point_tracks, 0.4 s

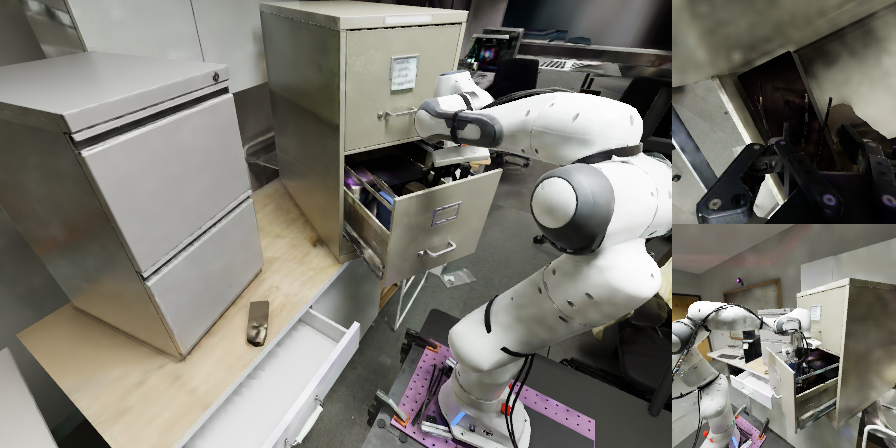R 329 -91 992, 13 81 58, -99 11 7, 53. Camera 839, 0 -80 -60
0: (446.3, 157.9, 0.923)
1: (456.1, 192.8, 0.989)
2: (431.7, 195.6, 0.995)

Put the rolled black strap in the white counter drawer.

0: (444.3, 167.7, 0.940)
1: (453.4, 200.9, 1.009)
2: (429.5, 203.6, 1.013)
